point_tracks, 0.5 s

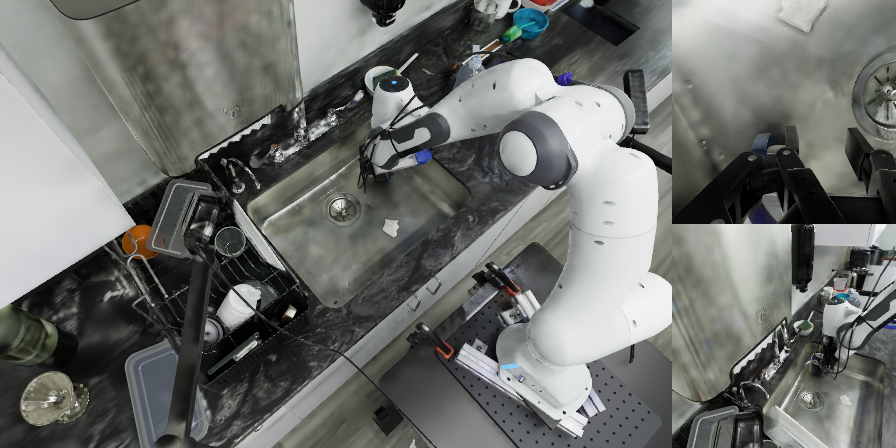R 131 -140 1282, 1 52 85, -97 23 -13, 37. Camera 1204, 0 -45 -89
0: (384.2, 148.8, 1.180)
1: (390.0, 174.2, 1.286)
2: (371.6, 178.3, 1.279)

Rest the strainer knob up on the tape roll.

0: (349.6, 156.2, 1.253)
1: (357.7, 190.6, 1.329)
2: (339.3, 190.3, 1.329)
